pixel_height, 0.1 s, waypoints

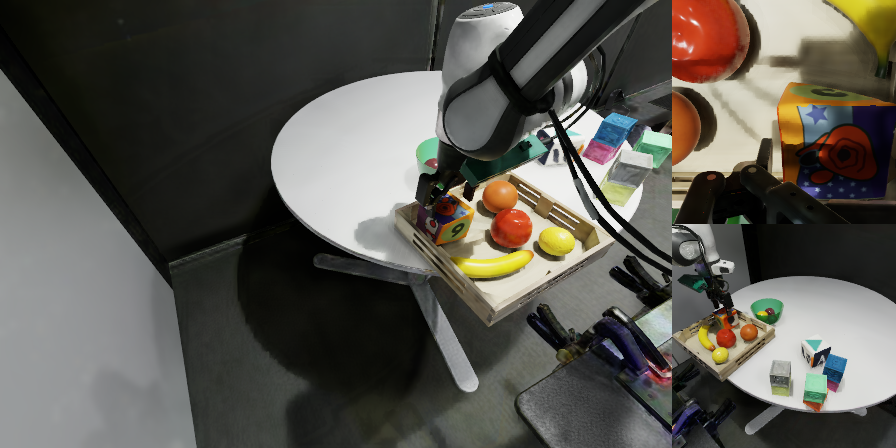R 189 469 491, 2 100 1, -91 3 -42, 88. Camera 554, -6 71 70, 100 8 0

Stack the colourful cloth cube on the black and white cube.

R444213064499498502500
